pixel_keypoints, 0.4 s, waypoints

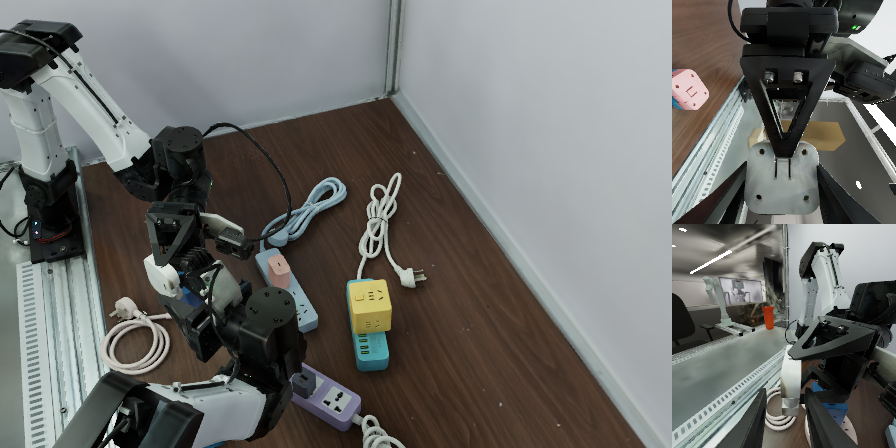R -212 91 859, -84 -40 37, 55 -59 60, 38. L -231 68 882, -5 73 -68, 3 -68 -73, 65. Camera 896, 0 -69 -73

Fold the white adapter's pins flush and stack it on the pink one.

R415690481335634493372593492 L352480501335560519340589485
